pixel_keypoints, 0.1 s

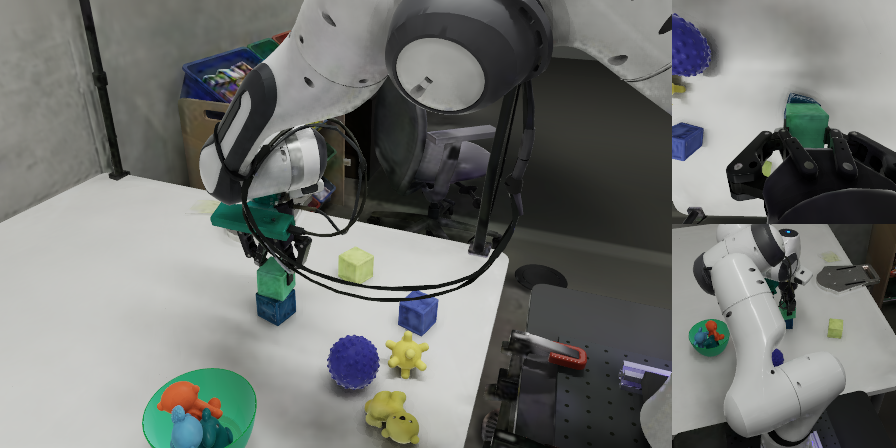R -110 96 964, 0 87 49, -93 -19 33, 49. Camera 644, 0 -87 -49

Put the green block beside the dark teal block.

R437469482448558490434554476
